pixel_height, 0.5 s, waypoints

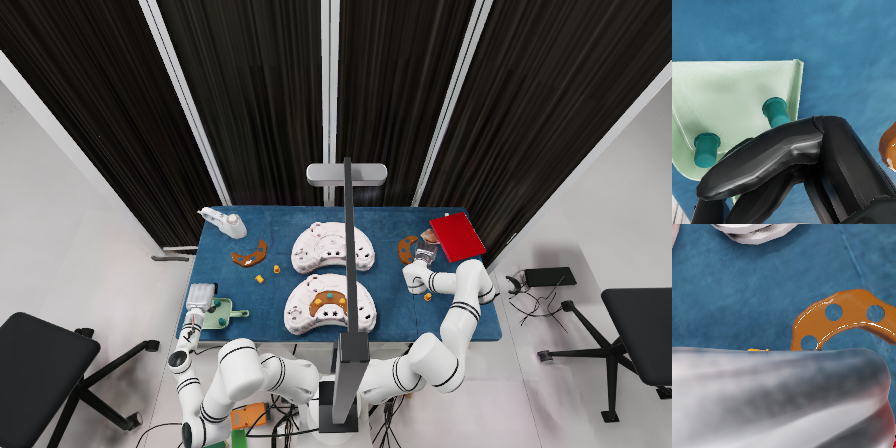R 335 1216 656, -32 94 8, 39 5 92, 63, tips -18 85 130, -30 135 144, -35 81 101, -52 80 94, -58 82 63. L -422 1223 492, 25 94 24, -1 -25 97, 42, tips 10 88 128, 24 122 147, 29 81 93, 42 77 76, 60 72 74. Camera 1278, 2 83 56, 100 -2 0

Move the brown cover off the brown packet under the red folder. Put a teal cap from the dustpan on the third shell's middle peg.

R415256057501526485497 L215300049502499500497
